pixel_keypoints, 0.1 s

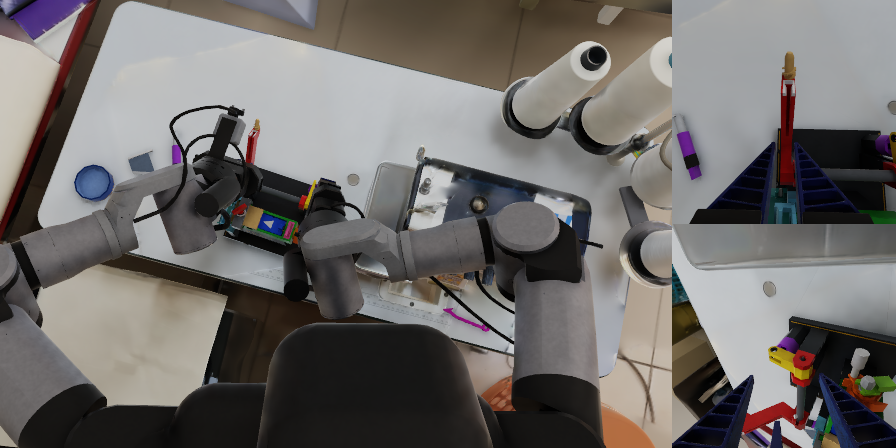R -37 -41 1068, -4 -37 93, -29 89 34, 67. L -172 -114 1088, 19 -36 91, 95 31 -8, 21. Camera 1159, 0 -18 -98

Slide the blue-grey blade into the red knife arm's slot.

R481503500487433499474500501 L369435495403412497380403496
